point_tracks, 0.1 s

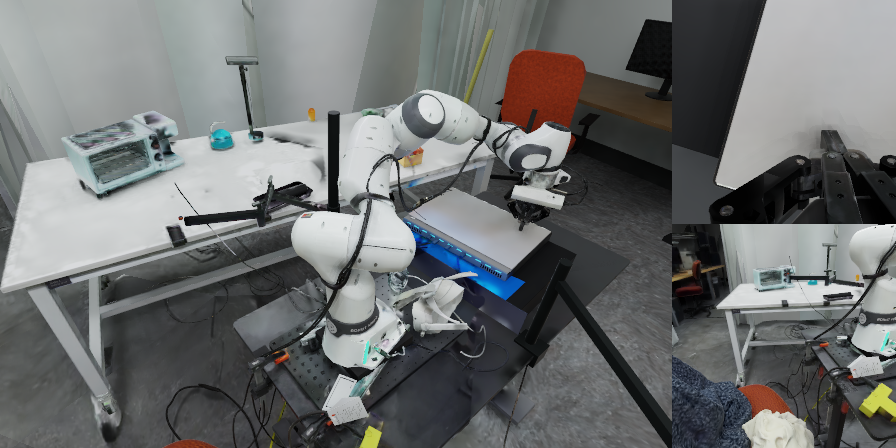R 606 9 1282, -1 81 59, -88 -28 38, 0. Camera 890, 0 -81 -58
0: (532.7, 195.2, 1.211)
1: (524.9, 227.5, 1.278)
2: (518.4, 225.7, 1.285)

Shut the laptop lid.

0: (532.8, 190.6, 1.198)
1: (527.5, 224.2, 1.261)
2: (516.0, 221.2, 1.275)
